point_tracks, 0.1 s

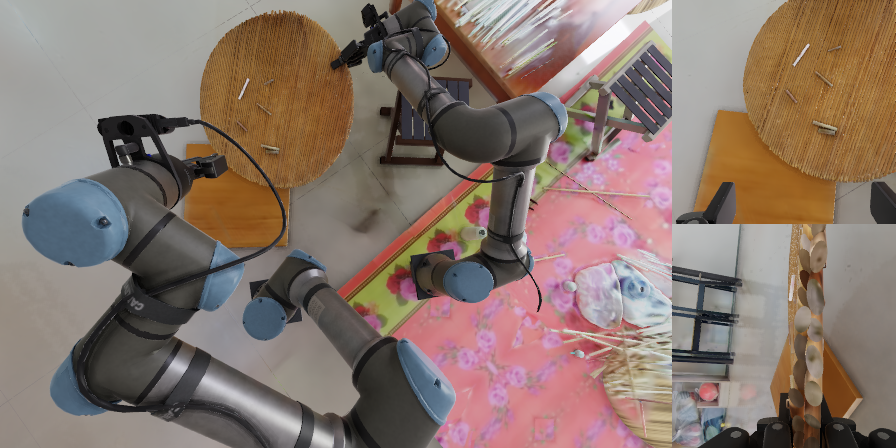R -1 -518 864, -89 38 25, 18 -22 96, 16. L -281 -124 519, -13 -43 89, 99 -13 8, 88. Camera 1081, 7 -7 -99
0: (369.5, 45.8, 0.833)
1: (334.7, 63.8, 0.846)
2: (336.7, 67.8, 0.881)
10: (166.3, 177.6, 0.412)
11: (221.4, 158.0, 0.523)
12: (165.0, 163.9, 0.514)

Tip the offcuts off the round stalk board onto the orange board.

0: (367.4, 46.6, 0.823)
1: (332.9, 66.5, 0.849)
2: (334.3, 68.3, 0.868)
